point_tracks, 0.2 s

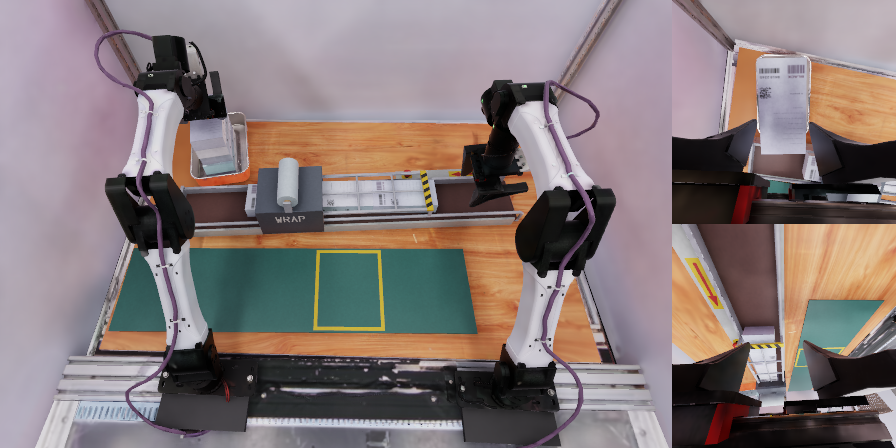R 310 -85 863, 12 52 85, 3 85 -52, 85. L -325 -266 927, -9 -22 97, 99 -14 6, 85. Camera 855, -2 -51 -86
0: (483.0, 151.2, 0.761)
1: (467.0, 169.2, 0.891)
2: (477.1, 206.0, 0.836)
10: (189.5, 112.5, 0.811)
11: (224.9, 113.1, 0.931)
12: (181.7, 118.4, 0.924)

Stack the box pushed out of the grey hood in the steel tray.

0: (483.0, 151.3, 0.761)
1: (466.9, 169.1, 0.891)
2: (477.1, 206.2, 0.835)
10: (185.7, 113.0, 0.783)
11: (223.4, 114.8, 0.903)
12: (178.5, 120.0, 0.897)
